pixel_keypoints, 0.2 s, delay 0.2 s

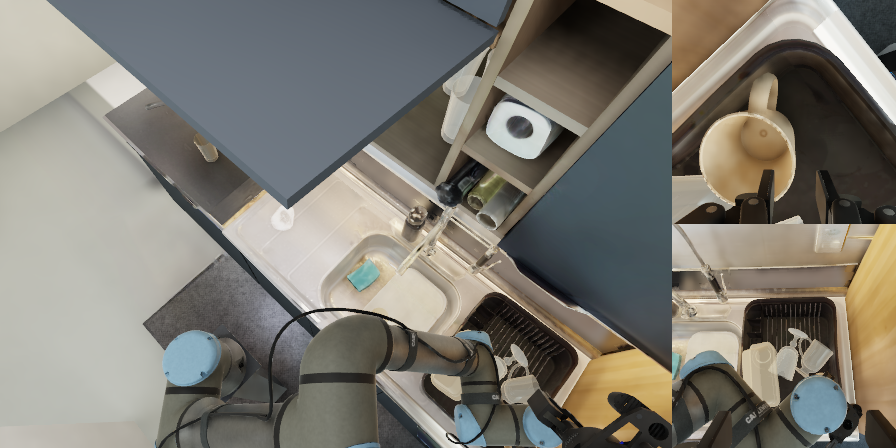R 365 306 605, 30 8 95, 73 62 -28, 88. L 430 518 1015, 9 45 89, -99 15 3, 31. Camera 1290, 0 -44 -90

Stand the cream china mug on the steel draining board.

L678798501652798502674795502
